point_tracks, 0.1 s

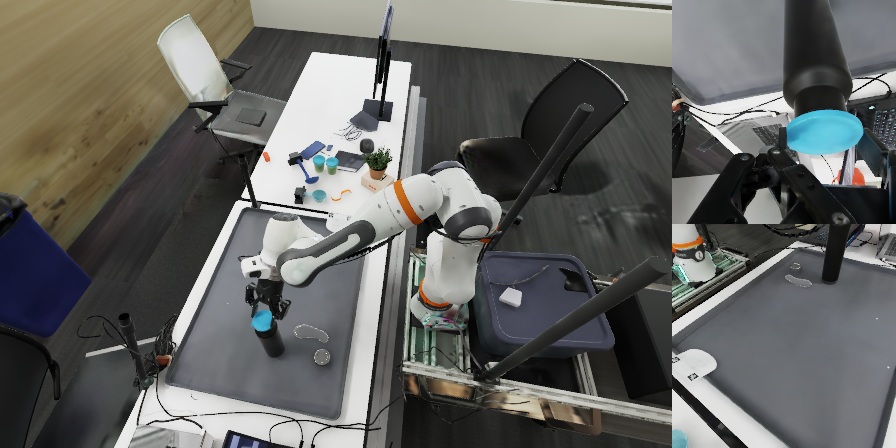R -218 287 1003, -24 89 39, 89 36 -26, 64. Camera 1258, 1 -60 -80
0: (270.2, 286.8, 0.956)
1: (252.0, 313.2, 1.014)
2: (275.3, 325.4, 0.992)

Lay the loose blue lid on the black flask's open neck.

0: (271.0, 287.9, 0.963)
1: (258.3, 316.8, 1.015)
2: (270.3, 323.1, 1.004)
